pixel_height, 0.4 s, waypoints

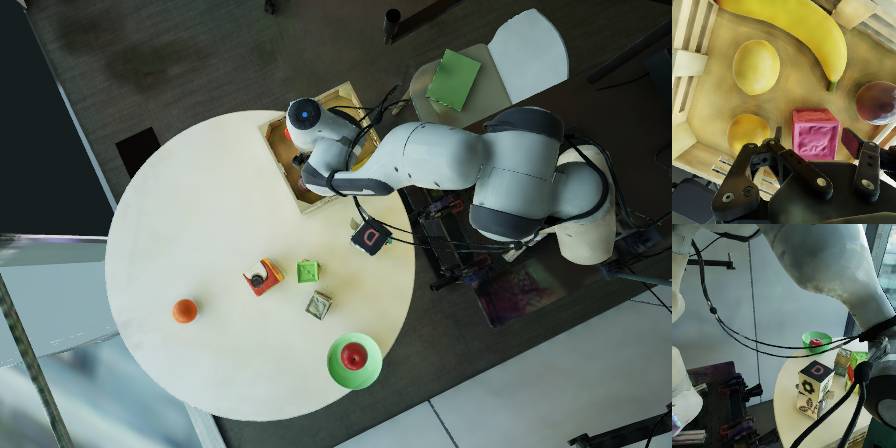R -70 1204 285, 1 100 0, -56 1 -83, 78. Camera 1250, 0 100 6, 100 0 0

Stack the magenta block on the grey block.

R311152038499500501460
